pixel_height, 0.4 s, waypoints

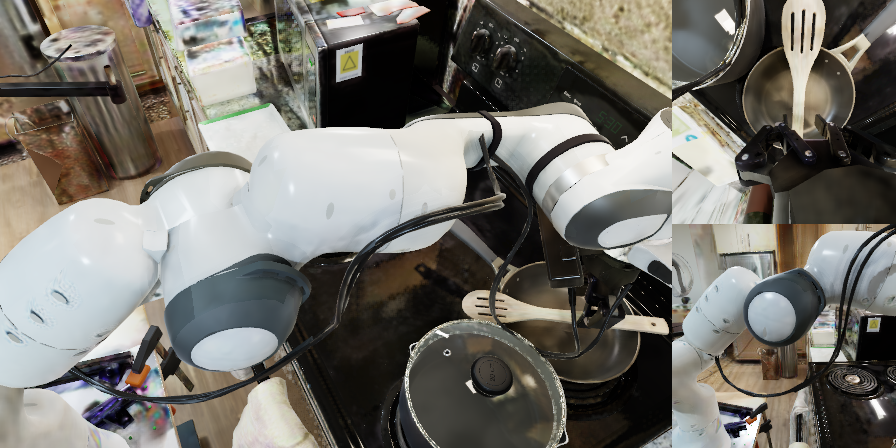R 370 652 393, 4 100 0, 14 -1 99, 53. Camera 790, 0 76 65, 100 0 0

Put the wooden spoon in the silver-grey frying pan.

R574287209499500501535
